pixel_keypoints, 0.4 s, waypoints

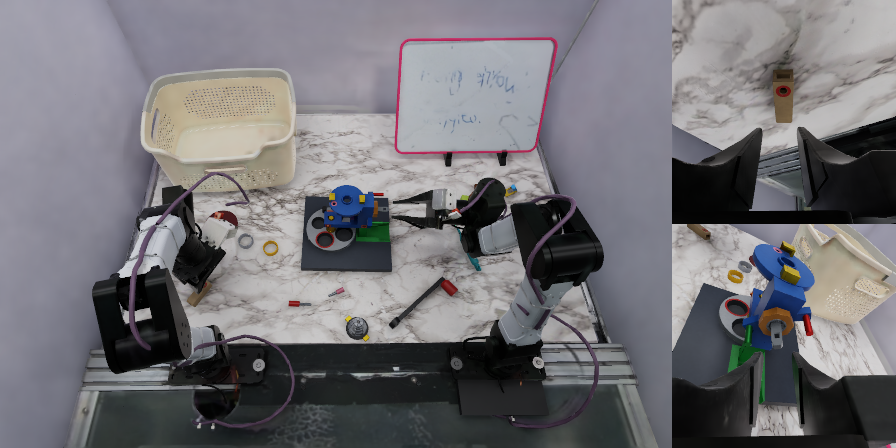R 144 -34 944, -100 -7 4, 8 -100 4, 30. L -325 134 929, -1 47 88, 86 45 -23, 36. Camera 940, 1 -49 -87

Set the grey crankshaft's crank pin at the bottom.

R613484500561496500562461500 L341559499367598498351583497
